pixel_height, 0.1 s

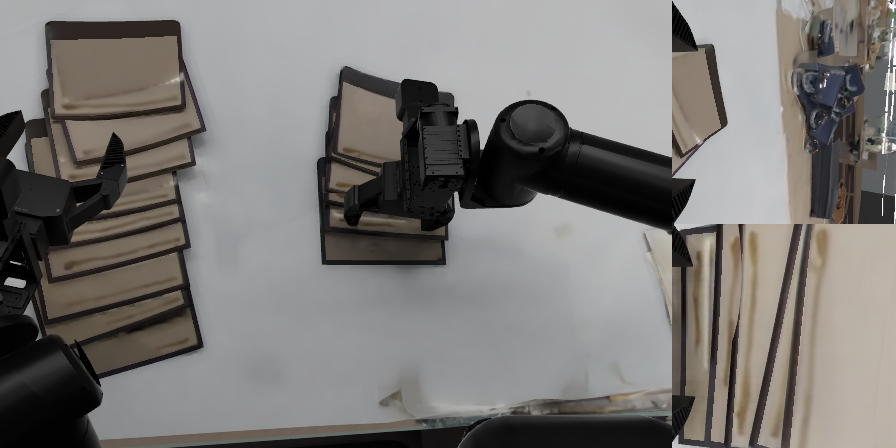R 235 842 268, 0 100 -9, 100 0 -2, 94. L -161 667 311, 18 29 94, 98 -3 -18, 94. Camera 863, 18 94 30, 98 -19 0

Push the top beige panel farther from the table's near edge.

R386223021499501500501
